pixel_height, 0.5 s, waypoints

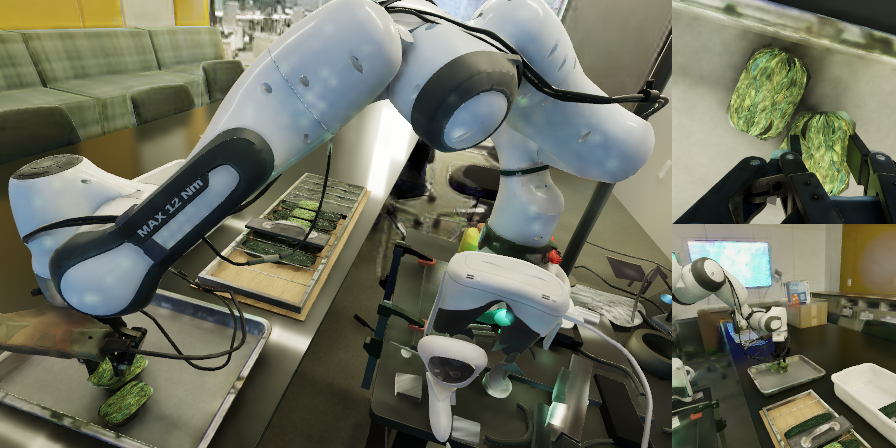R -296 535 395, 1 100 1, -100 1 4, 37. Camera 586, 6 50 86, 99 -12 0

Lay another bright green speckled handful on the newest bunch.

R123327112500487500463
